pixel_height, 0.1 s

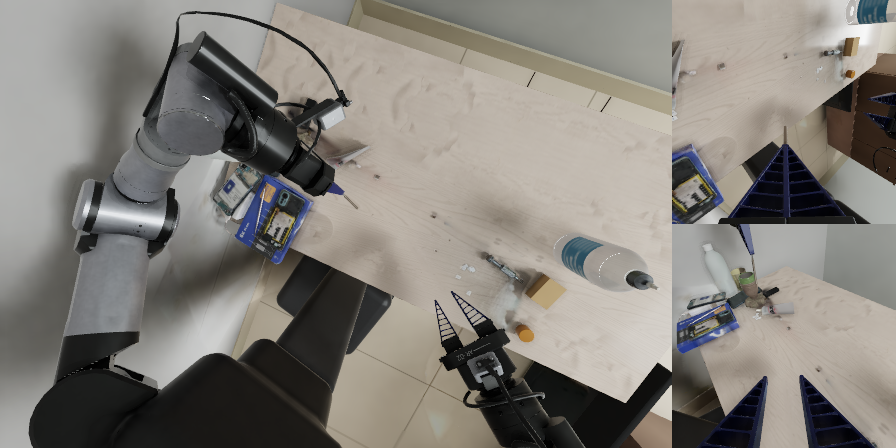R 94 569 -240, -52 44 73, 84 11 53, 34. L -109 537 -28, 48 79 -39, 64 -62 -46, 1. Camera 789, -21 96 -17, 98 21 0

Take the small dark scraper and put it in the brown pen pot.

R447301220500500500501 L323164252506496516499
